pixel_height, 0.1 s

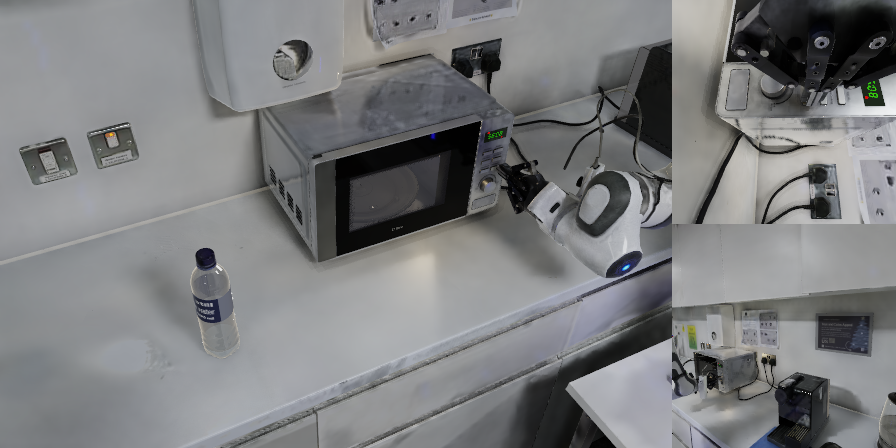R 343 746 1083, -41 4 91, 0 -100 4, 0. Camera 877, 0 63 77, 100 1 0

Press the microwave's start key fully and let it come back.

R498169126500499498500
